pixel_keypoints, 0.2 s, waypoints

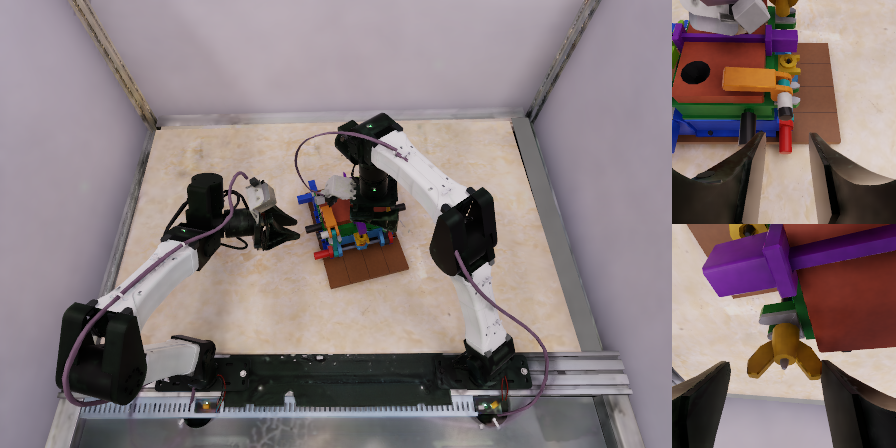R 122 -19 934, 8 58 81, 4 -81 58, 67. L -91 8 880, 95 -9 30, 24 81 -53, 32. Camera 945, -3 -49 -87

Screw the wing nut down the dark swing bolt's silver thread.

R552432494552508499546458499 L402513500461522498456489502
